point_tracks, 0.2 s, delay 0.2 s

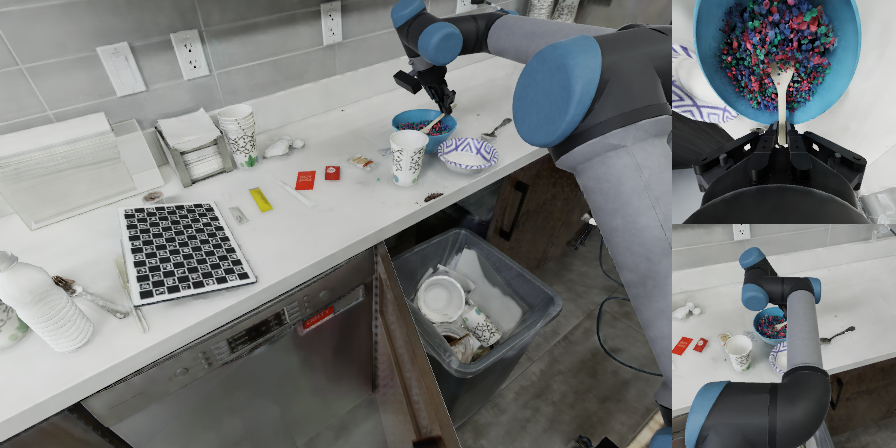R 301 -320 978, 50 52 69, -37 -59 72, 11. Camera 507, -6 -76 -65
0: (431.3, 72.3, 0.895)
1: (448.5, 109.9, 0.967)
2: (442.0, 106.0, 0.989)

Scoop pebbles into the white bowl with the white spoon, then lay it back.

0: (442.9, 62.3, 0.891)
1: (451.2, 104.9, 0.967)
2: (446.9, 102.4, 0.981)
